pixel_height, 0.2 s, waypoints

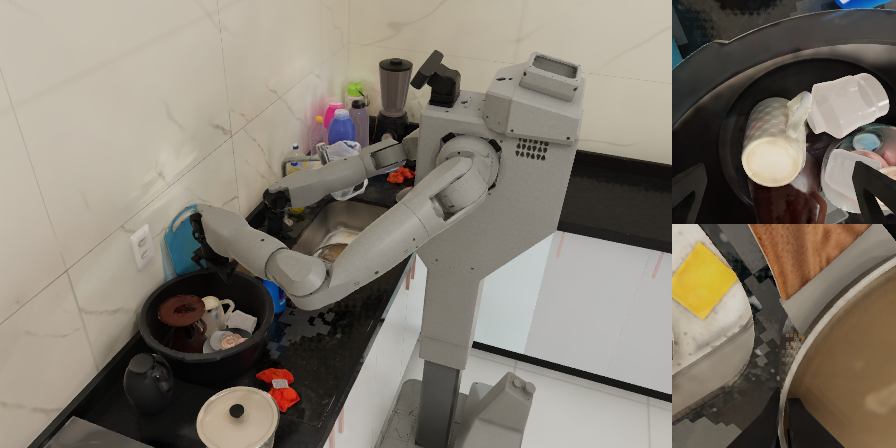R -209 1242 1649, -3 100 -4, -82 -5 -58, 3. L -358 1148 1403, 6 100 4, 79 -2 -61, 89. Camera 1504, 0 56 83, 100 0 0

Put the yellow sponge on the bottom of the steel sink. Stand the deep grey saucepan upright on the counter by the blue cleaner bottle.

R272249273499501505497 L212277361500500502501
